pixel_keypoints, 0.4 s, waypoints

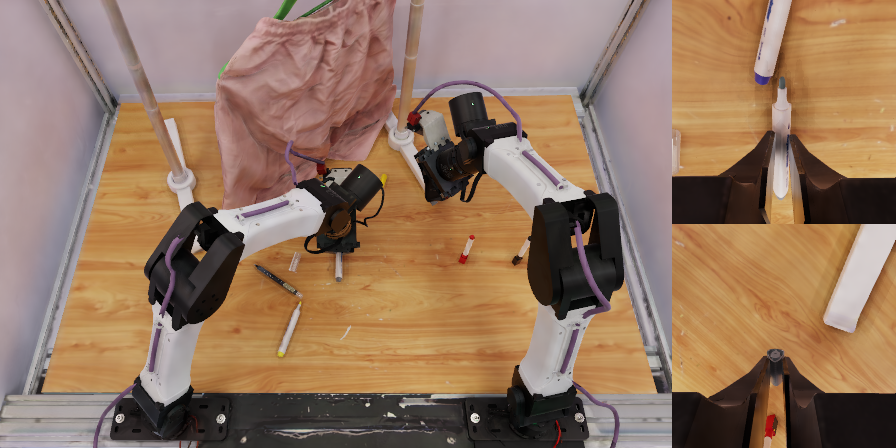R 186 -62 1051, -41 15 90, 74 -52 42, 11. L 6 46 1071, 6 12 99, 100 -2 -6, 12. Camera 979, -3 -50 -86

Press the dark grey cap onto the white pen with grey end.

R632439448574439435581431434 L502544467520520466510518468
